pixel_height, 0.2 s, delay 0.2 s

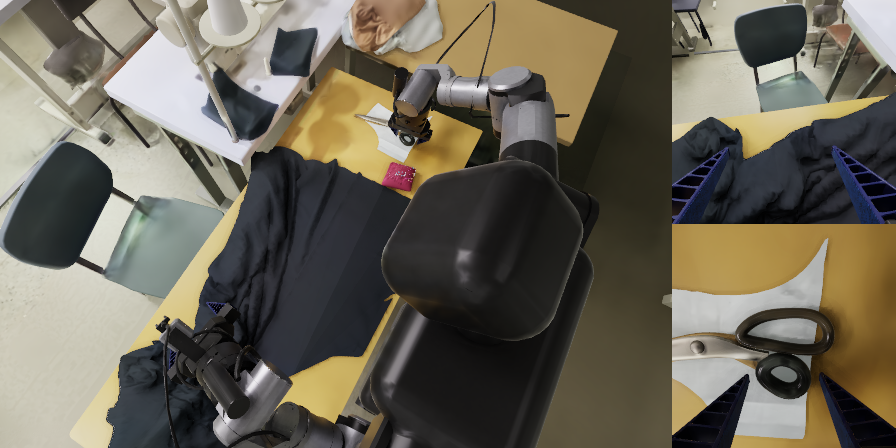R 236 1038 697, 11 97 22, 90 -1 -43, 73. L -305 805 76, -65 57 51, 61 -2 79, 103. Camera 1059, 0 94 35, 100 0 0

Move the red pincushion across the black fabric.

R408135034500500500501
